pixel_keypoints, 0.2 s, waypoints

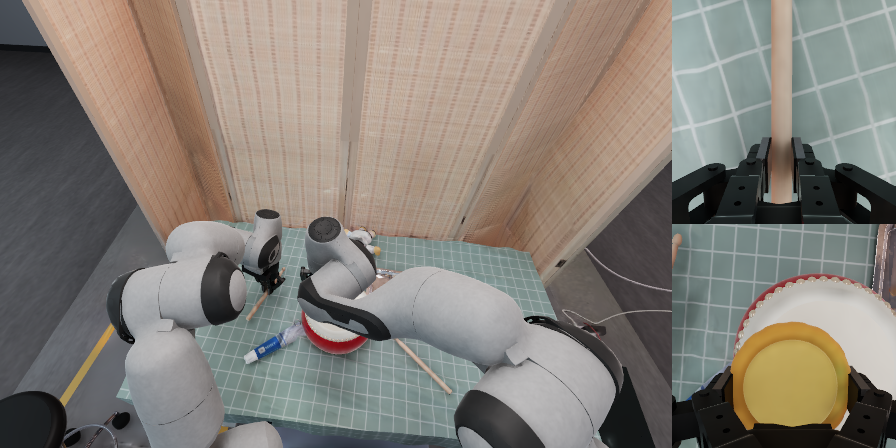R -31 178 948, -2 51 86, 100 7 -2, 68. L -244 231 1144, -13 80 59, -91 -34 26, 14. Camera 1059, 4 -68 -73

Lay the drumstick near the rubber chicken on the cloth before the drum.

R495575528483595525507598526 L431558493429594491434596494
